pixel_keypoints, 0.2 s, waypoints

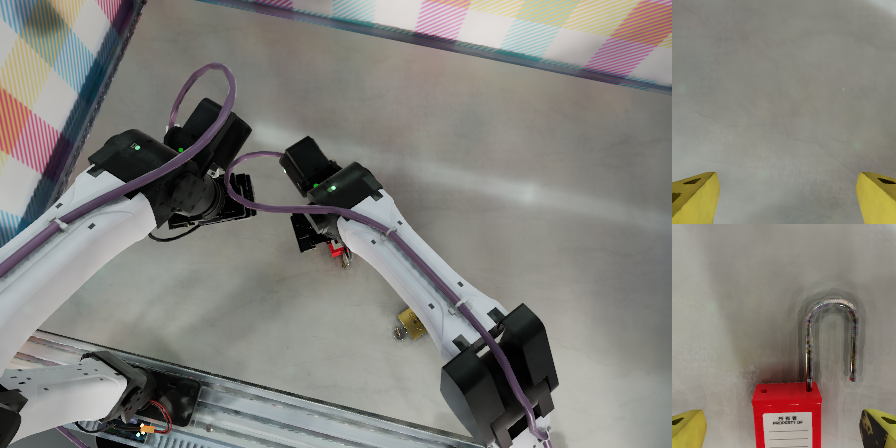R -4 6 733, -4 14 99, 95 -29 8, 75. L -181 -27 653, -6 7 100, 98 -18 7, 67. Camera 748, 1 -27 -96

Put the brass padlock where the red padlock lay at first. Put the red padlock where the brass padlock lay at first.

R522506404485521424548520417 L361457499411465500351481499
